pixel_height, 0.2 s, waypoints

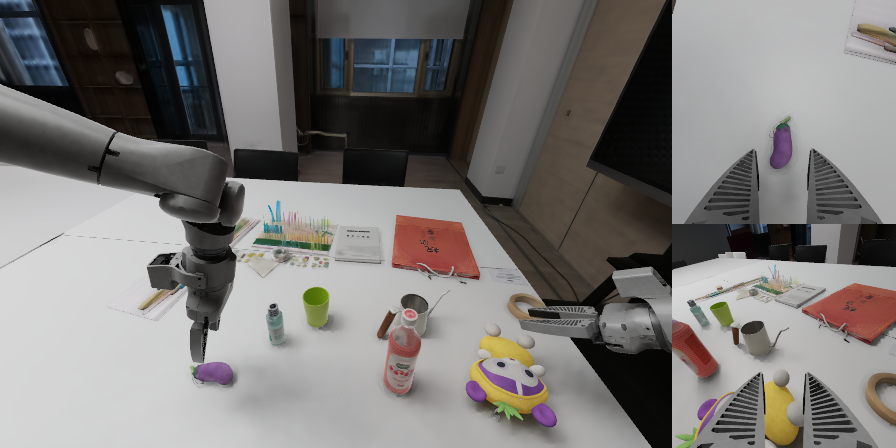R 430 471 407, -59 57 56, 75 14 65, 53. L -268 498 370, -24 97 -1, 0 0 100, 67. Base. Camera 618, 0 50 87, 100 -1 0

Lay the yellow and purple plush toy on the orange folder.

R520322129501496503501 L207341120500500500501
